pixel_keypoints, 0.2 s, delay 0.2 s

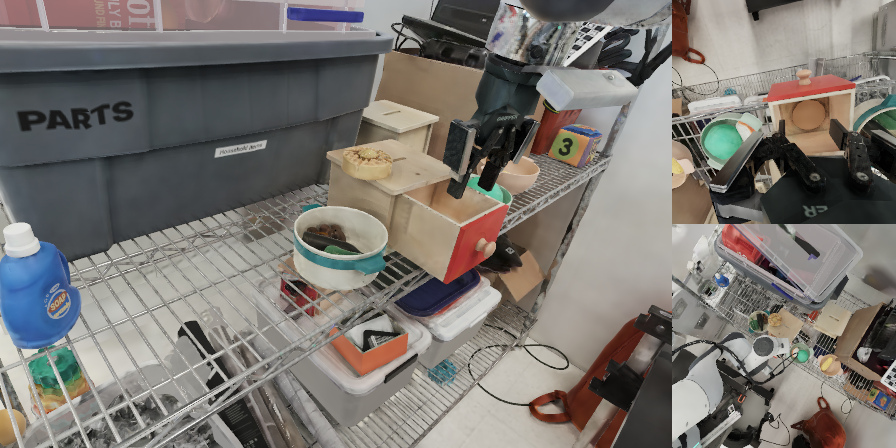R 183 -50 570, -16 81 56, -82 20 -53, 60. Camera 353, 10 -85 -51

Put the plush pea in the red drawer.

R677288527673420502615417540
